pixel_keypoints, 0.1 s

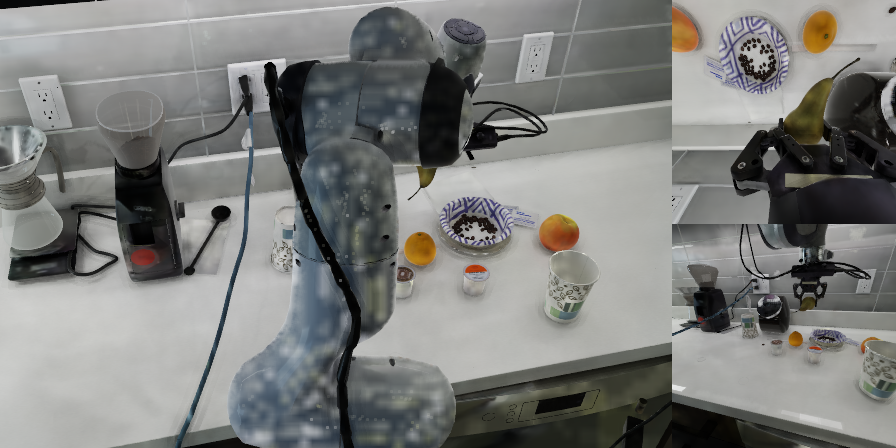R 184 -134 1385, -6 50 86, -98 13 -14, 66. Camera 962, 0 -76 -65

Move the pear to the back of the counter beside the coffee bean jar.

R587341568591392561564396565
